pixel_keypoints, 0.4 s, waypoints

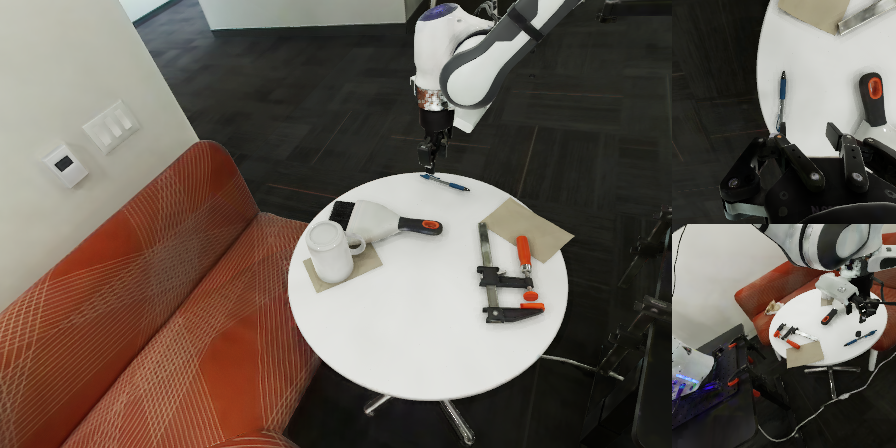R 246 -150 913, 19 67 72, -57 67 -47, 60. Camera 703, -19 -67 -72

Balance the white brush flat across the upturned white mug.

R567404414575450427567483417
